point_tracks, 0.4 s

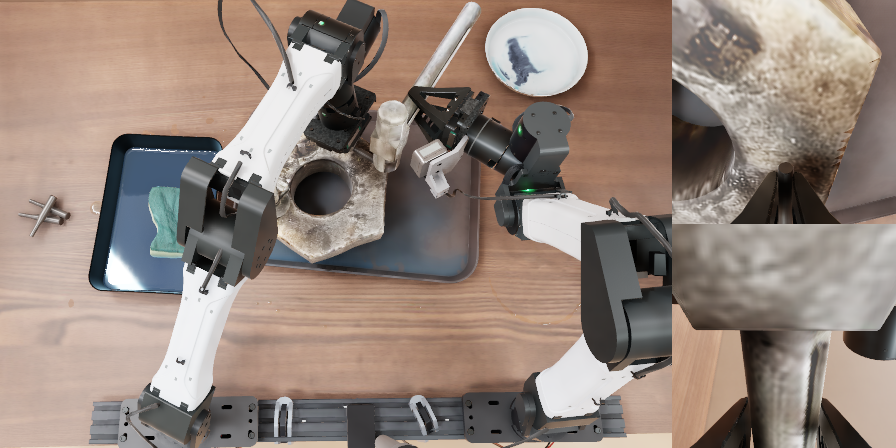R 115 -175 805, -81 -54 23, 0 -39 -92, 31. L 20 -126 887, 17 38 91, 51 -82 25, 7. Camera 913, 1 -30 -95
0: (490.0, 143.4, 0.778)
1: (414.2, 111.0, 0.829)
2: (418.7, 90.1, 0.782)
10: (335.9, 99.6, 0.778)
11: (353.2, 136.9, 0.891)
12: (344.5, 150.6, 0.884)

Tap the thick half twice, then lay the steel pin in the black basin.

0: (488.1, 131.3, 0.762)
1: (412.5, 89.6, 0.792)
2: (414.4, 82.1, 0.773)
10: (334.3, 94.0, 0.749)
11: (352.6, 131.7, 0.862)
12: (346.2, 142.4, 0.858)
